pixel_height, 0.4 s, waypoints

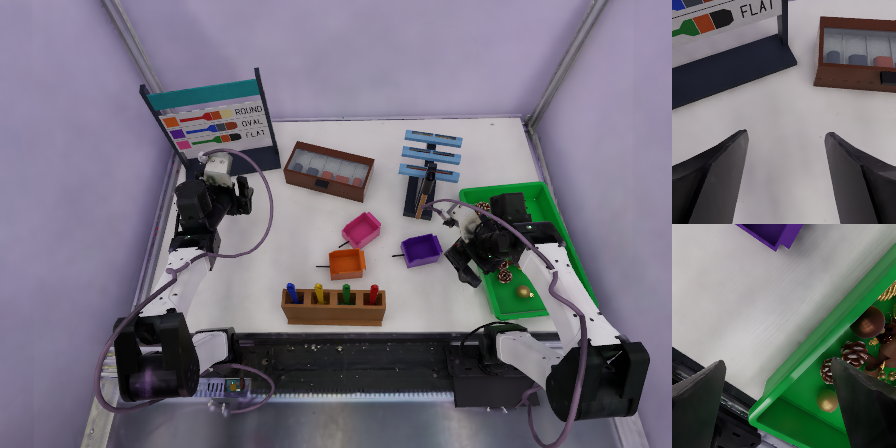R 301 854 360, -26 92 31, 71 -4 71, 85. L -263 779 536, 19 30 93, 98 0 -20, 64. Camera 973, -2 88 48, 100 3 0

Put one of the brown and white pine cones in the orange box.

R521277099515537515502 L237187195
